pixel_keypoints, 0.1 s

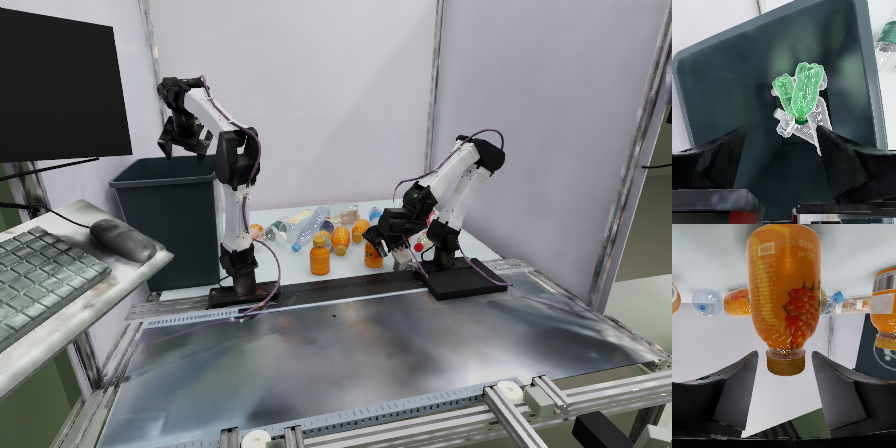R 124 34 1260, -45 36 81, -81 22 -55, 65. L -459 -199 1181, -23 43 87, 96 26 13, 86. Camera 608, -2 -93 -37

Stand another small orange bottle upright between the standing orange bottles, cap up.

R563486484552503487530513483 L346365500370411500332394500
